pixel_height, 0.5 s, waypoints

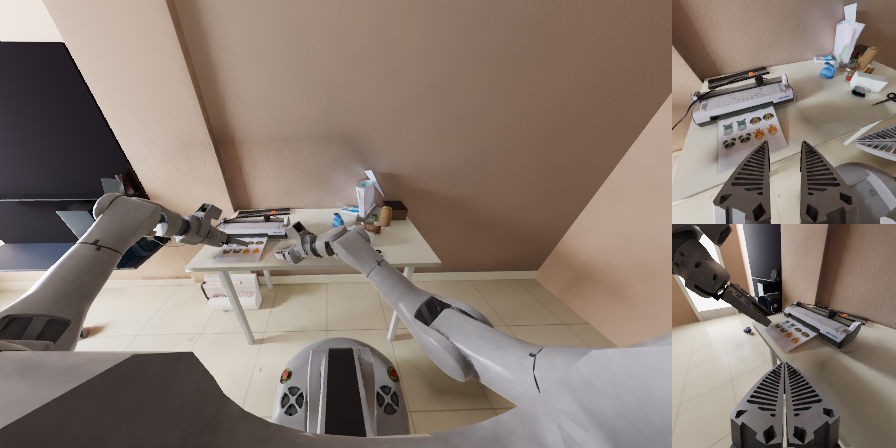R -236 491 593, -74 50 44, 51 0 86, 0. L -397 460 625, 22 72 66, 95 0 -32, 57. Base. Camera 614, 0 51 86, 100 0 0

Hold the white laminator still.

R278254123500500500500 L239243154500500500501 B525500501
